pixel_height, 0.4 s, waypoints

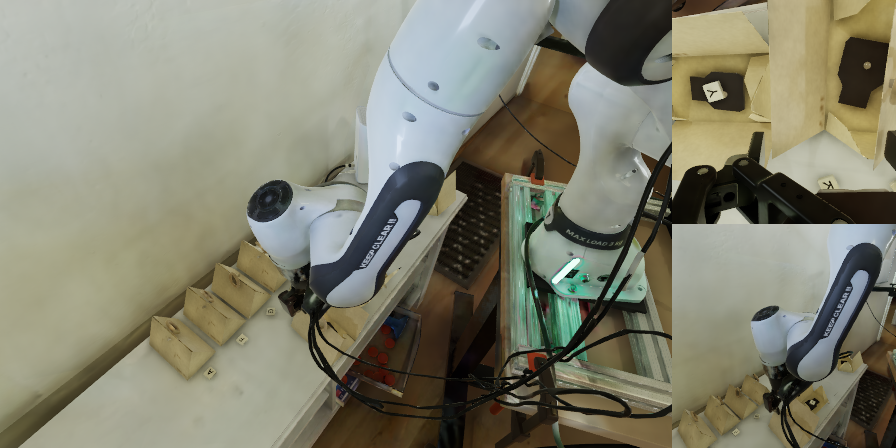R -35 690 416, 16 97 17, -69 23 -69, 88. Camera 764, 0 75 66, 100 0 0

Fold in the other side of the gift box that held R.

R324294056483499515501
